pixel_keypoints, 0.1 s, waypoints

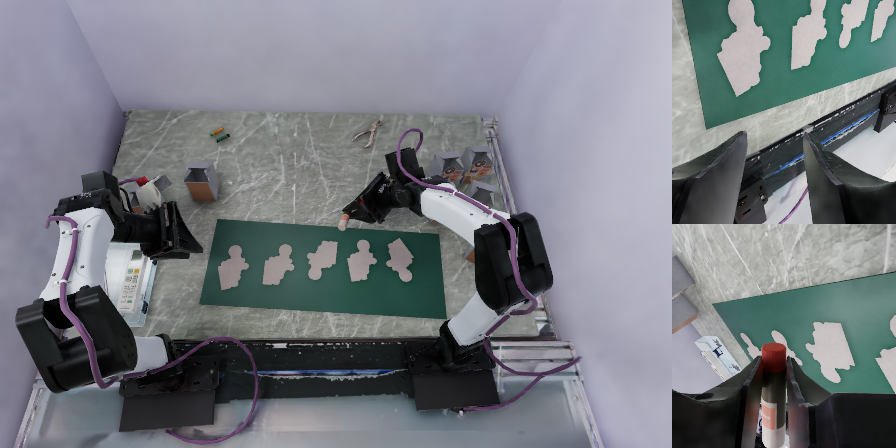R 37 -34 987, -57 5 82, 57 75 35, 18. L -311 54 863, 54 10 83, 82 -28 -50, 44. Camera 952, 6 -48 -87

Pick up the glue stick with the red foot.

R532478488484473446487481447 L340524532404513485396531497
